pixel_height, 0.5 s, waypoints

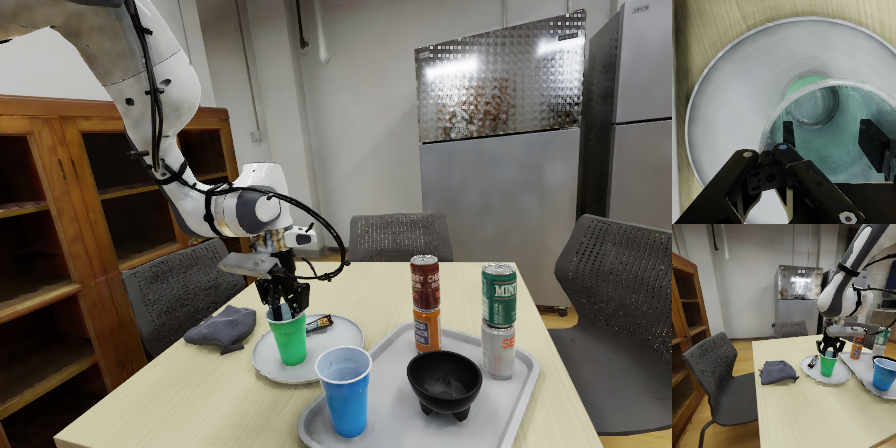R -152 364 665, 0 100 -2, -84 1 55, 51. Camera 464, -3 23 97, 99 12 0

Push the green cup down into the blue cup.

R285304142500500500499
